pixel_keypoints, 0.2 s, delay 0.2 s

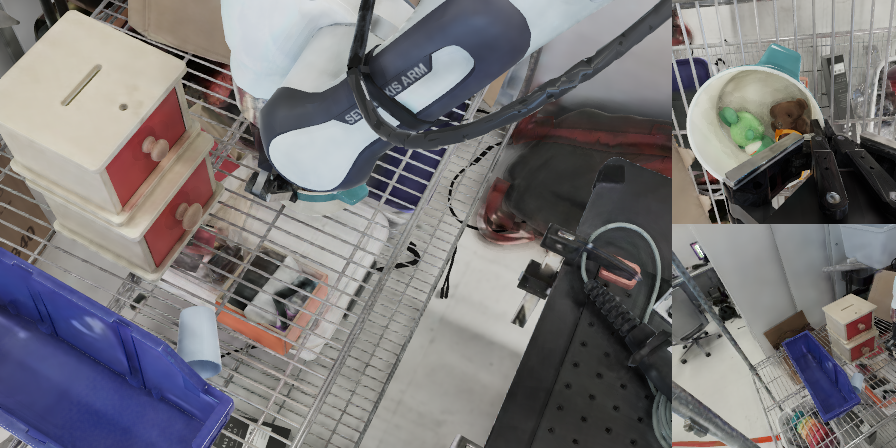R -52 -40 961, 0 50 87, -50 75 -43, 5. Camera 864, 0 -50 -87

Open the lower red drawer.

R458355506467438504459458506
